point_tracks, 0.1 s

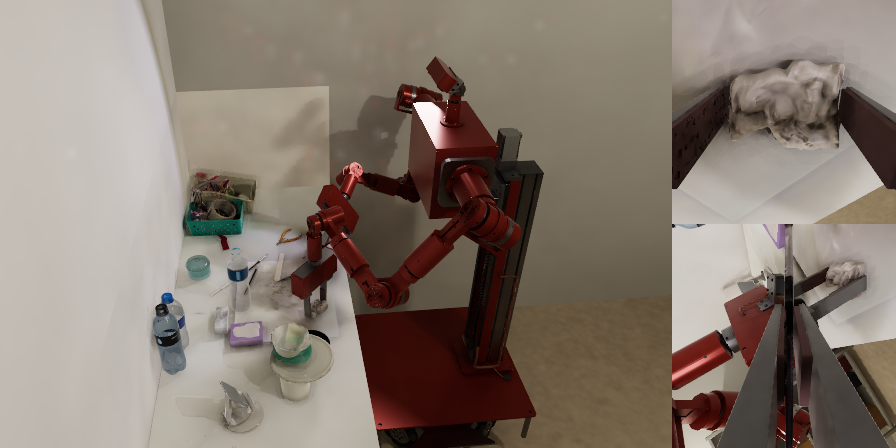R -37 59 1876, -33 79 -51, 50 61 62, 4. L -62 247 1836, 0 82 57, 59 -46 66, 68. Camera 1260, 0 -83 -56
0: (337.0, 212.8, 1.938)
1: (322.1, 241.0, 1.869)
2: (326.1, 245.6, 1.884)
10: (314.9, 275.3, 1.767)
11: (324.4, 298.1, 1.865)
12: (306.5, 314.2, 1.807)

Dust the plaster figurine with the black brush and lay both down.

0: (337.0, 212.9, 1.938)
1: (322.4, 241.4, 1.870)
2: (325.8, 245.3, 1.883)
10: (314.8, 271.5, 1.759)
11: (320.2, 298.3, 1.843)
12: (310.7, 306.8, 1.812)
